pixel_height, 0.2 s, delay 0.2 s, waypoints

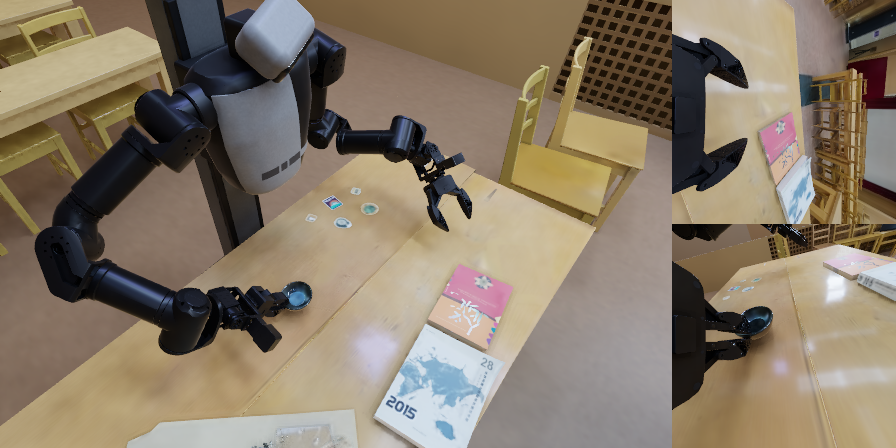R -143 976 616, 42 76 50, -60 64 -47, 7. L 382 933 864, 45 60 -66, -81 -4 -58, 92. Camera 1017, 0 73 69, 100 0 0

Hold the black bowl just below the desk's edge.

R286296040501496498493
